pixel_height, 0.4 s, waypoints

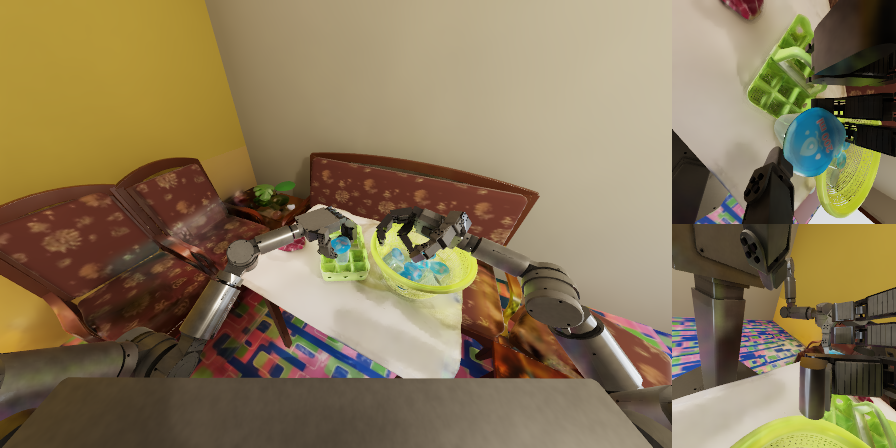R 160 333 319, -76 30 -58, 47 -35 -81, 71, tips -59 -52 145, -79 -133 144, -55 -152 142, -6 -90 64. L 13 446 429, 27 94 -21, 52 4 85, 43, tips -57 81 130, -66 140 126, -33 139 122, -11 105 32. Base. Camera 664, 0 63 78, 100 -1 0

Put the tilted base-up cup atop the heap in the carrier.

R409243335502495496502i500500500m500500500r500500500 L341248189502488504491t500500500i500500500m500501500r500500500 B500500500
